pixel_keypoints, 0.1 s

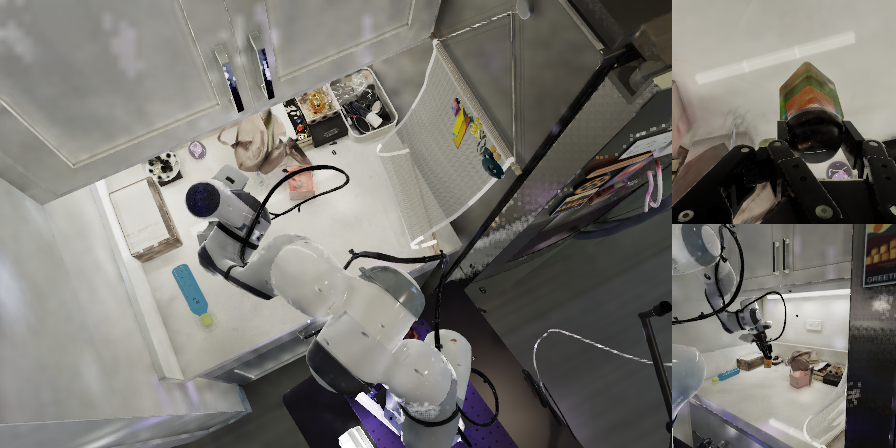R -283 -55 1346, -7 -2 100, -99 15 -6, 45. Camera 1379, 0 -34 -94

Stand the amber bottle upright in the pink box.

R396445472405447474395450475
